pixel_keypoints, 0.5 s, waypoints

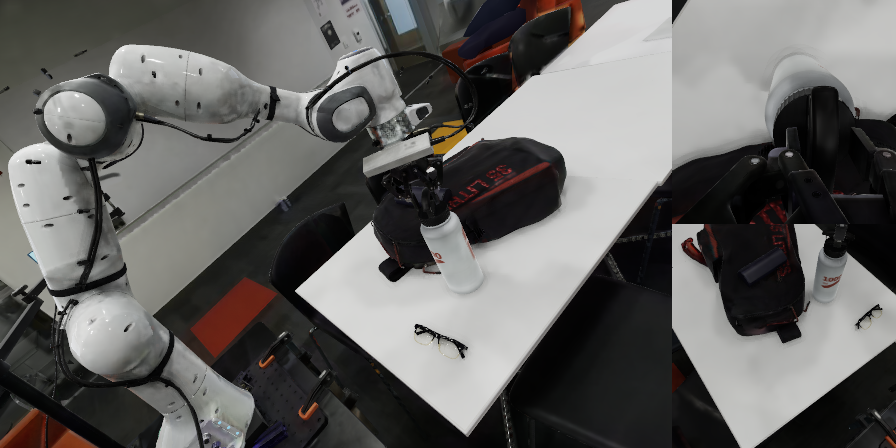R 202 -50 798, 49 76 43, -84 28 46, 38. Camera 681, -48 -76 -44

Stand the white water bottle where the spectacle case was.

R571400500596464513587469491
